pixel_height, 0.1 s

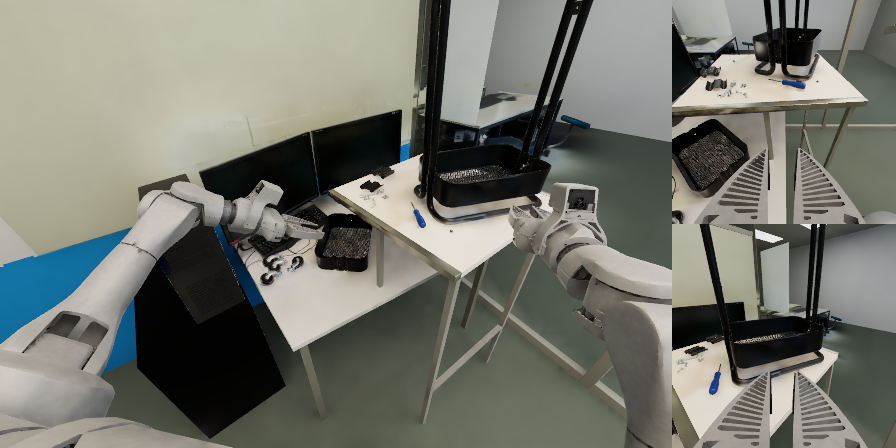R 383 361 504, 27 28 92, 96 0 -28, 29. L -100 458 620, 73 57 38, 46 0 -89, 35. Base. Head 13 36. Camera 547, -5 58 82, 100 9 0

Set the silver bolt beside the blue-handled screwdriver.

R524211186500500500499 L316231089500500500500 B510499498
